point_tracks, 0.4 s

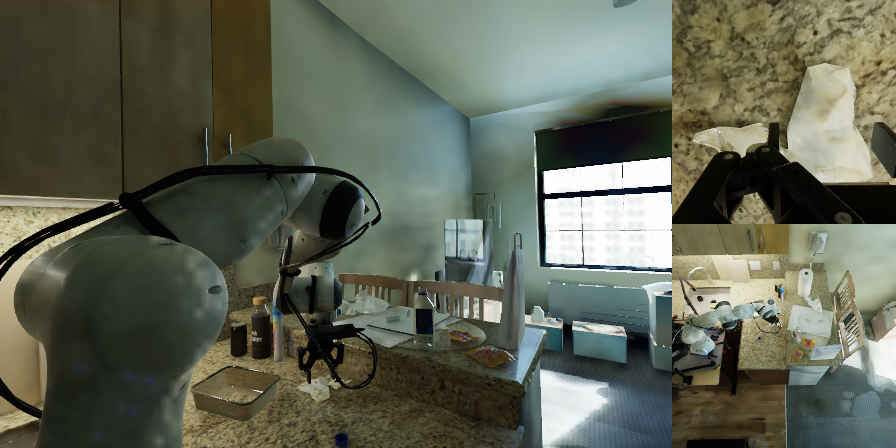R -44 458 963, 1 100 -2, -94 1 -34, 70. Camera 490, -2 -100 1
0: (320.6, 338.2, 0.965)
1: (335.3, 376.5, 0.979)
2: (306.3, 381.7, 0.948)

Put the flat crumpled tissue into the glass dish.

0: (319.1, 348.4, 0.962)
1: (334.3, 386.6, 0.976)
2: (305.0, 392.2, 0.945)
